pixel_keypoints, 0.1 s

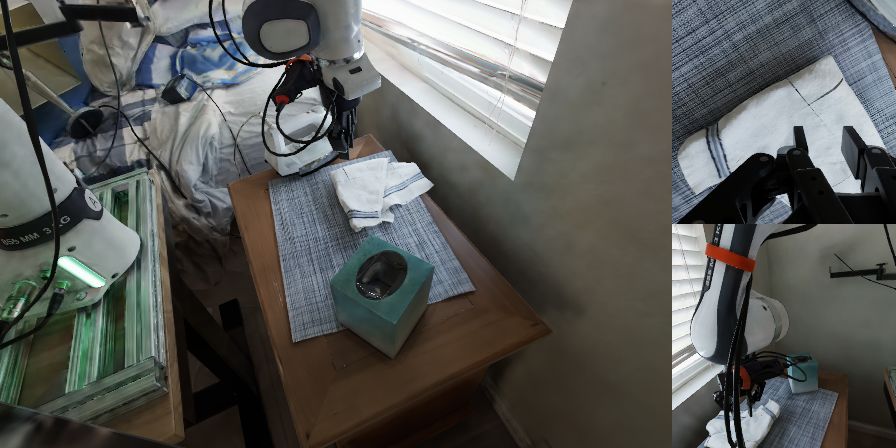R 22 -160 726, 10 59 80, 26 -79 55, 31. Camera 552, -13 -67 -73

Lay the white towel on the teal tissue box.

R516313511517403500524378506
